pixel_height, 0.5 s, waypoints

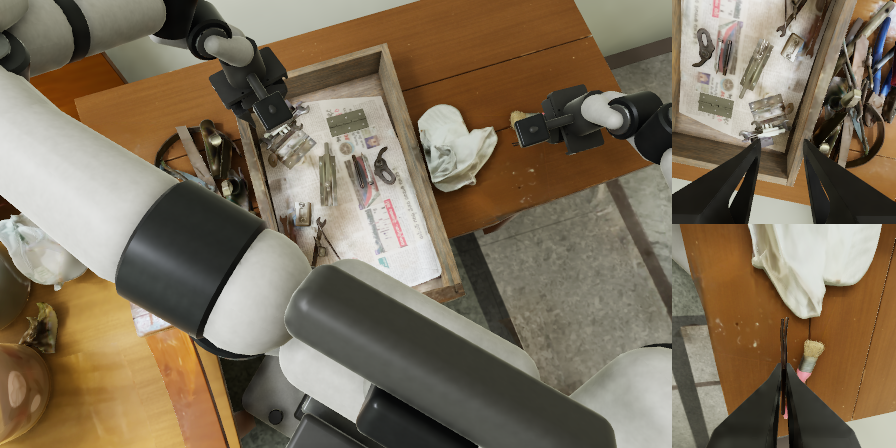R 361 805 373, -21 97 13, -29 -19 94, 5. L -116 736 377, 14 97 -21, -86 1 -51, 40. Camera 912, 0 97 26, 100 0 0

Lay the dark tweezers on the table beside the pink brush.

R563129032503535502495 L264114176500500500501
